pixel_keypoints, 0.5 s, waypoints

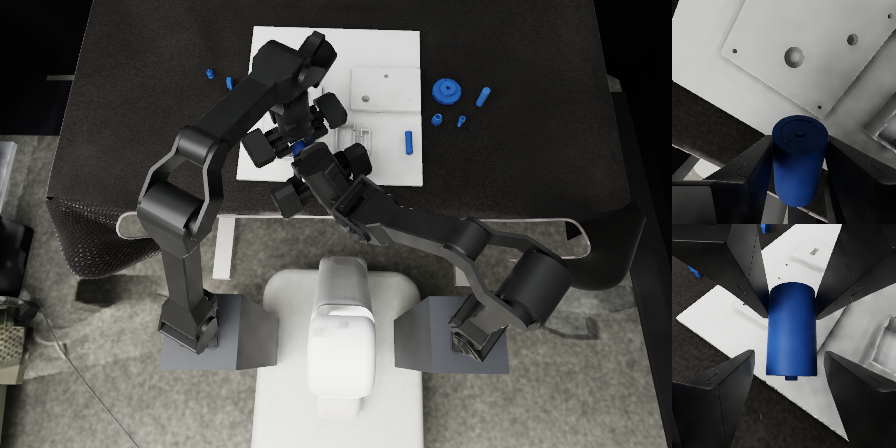R -52 -110 840, -41 -47 79, 86 -49 15, 46. L -73 -146 838, -1 30 96, 86 -49 16, 30. Camera 838, 0 -29 -96

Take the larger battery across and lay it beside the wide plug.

R510467473470439478498416477 L455336501471378501451394501
